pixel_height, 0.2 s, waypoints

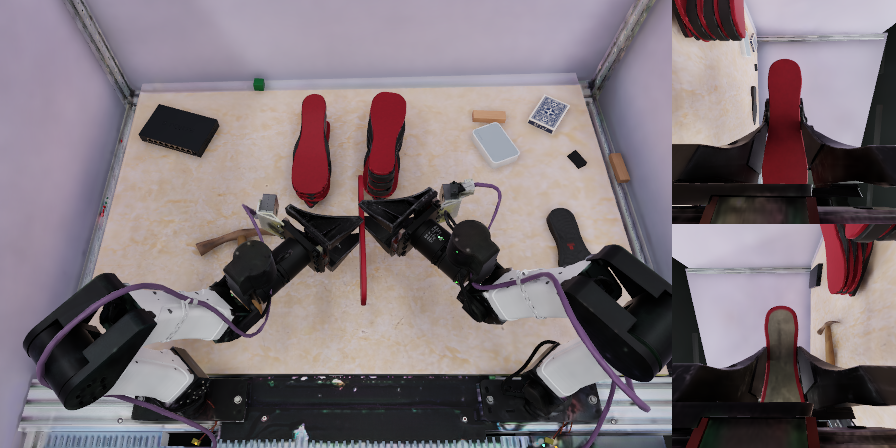R 31 757 444, -69 0 73, -1 100 0, 50. L 1 757 410, 71 1 70, 1 -100 1, 55. Camera 956, -3 87 49, 100 3 0

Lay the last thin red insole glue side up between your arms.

R369212200500499499480 L352229199500500500480
